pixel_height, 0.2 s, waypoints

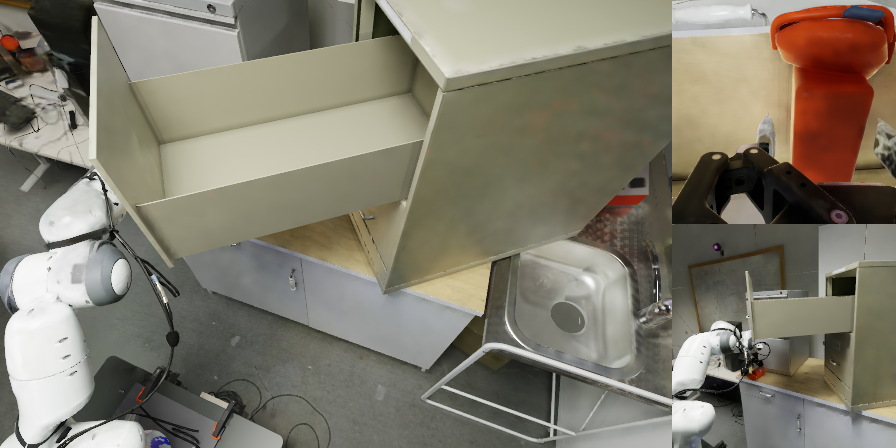R -488 1055 827, 9 98 19, -91 1 41, 81. Camera 1115, 1 83 56, 100 -2 0

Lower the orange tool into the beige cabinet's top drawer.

R189193054501500500500
